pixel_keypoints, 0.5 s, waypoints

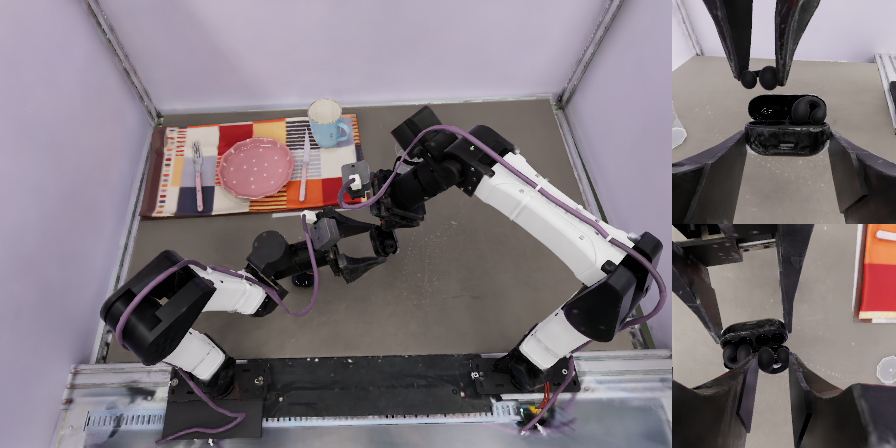R 90 -9 815, -58 38 72, -7 -90 42, 26. L 73 35 852, 96 -29 -5, 24 86 -44, 67. Camera 951, -5 -50 -87

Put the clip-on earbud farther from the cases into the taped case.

R594465531549521529547491526 L478555500542545511535512490
